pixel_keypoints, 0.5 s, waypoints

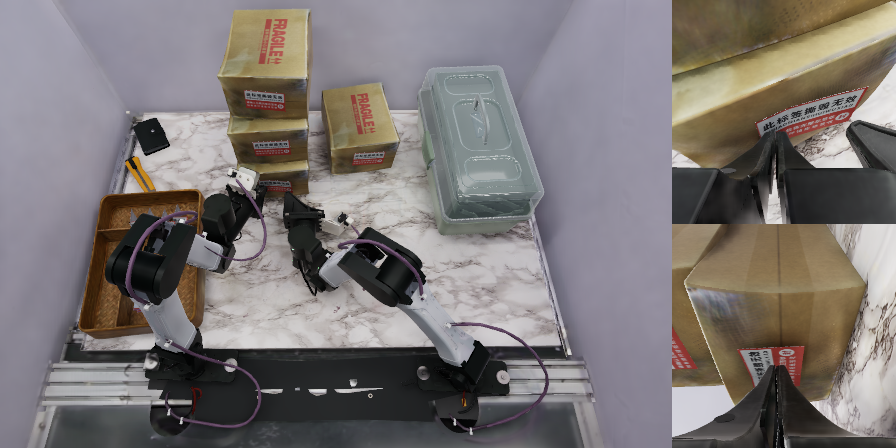R -114 -72 1062, -2 -88 48, 2 48 88, 0. L -190 -91 1060, 38 -75 54, 92 34 -17, 0. Camera 982, 1 -46 -89

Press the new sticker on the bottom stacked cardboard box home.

R454515503456450503456457503 L403499500430449500423445500
